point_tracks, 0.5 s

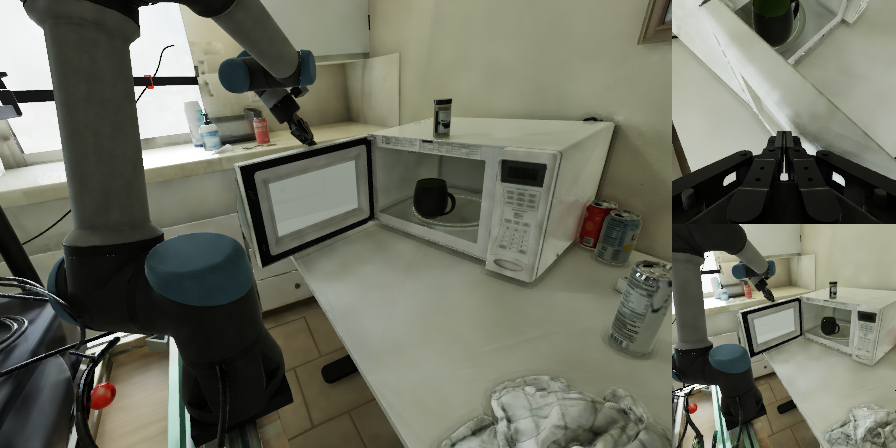R -63 -224 920, 61 75 27, -12 42 -90, 1. Camera 469, -9 -90 -42
0: (287.9, 112.8, 0.888)
1: (315.1, 146.7, 0.930)
2: (313.7, 148.1, 0.911)

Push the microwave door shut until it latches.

0: (295.9, 110.7, 0.858)
1: (321.8, 146.6, 0.907)
2: (321.4, 148.0, 0.888)
